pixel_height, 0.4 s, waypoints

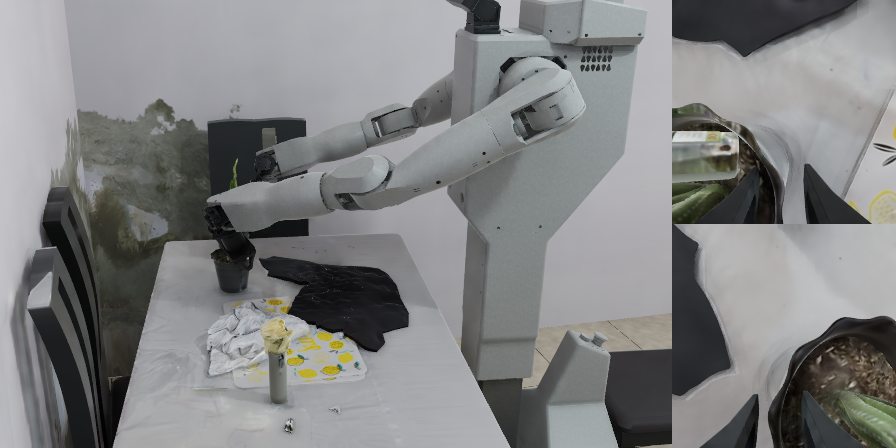R -263 825 2199, -21 85 -49, -97 -25 -2, 26. L -246 826 1945, 24 86 45, 56 26 -79, 27. Camera 914, 0 34 94, 100 0 0

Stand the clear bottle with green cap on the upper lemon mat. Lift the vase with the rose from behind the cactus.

R254215134494506498502 L243253140508487502501
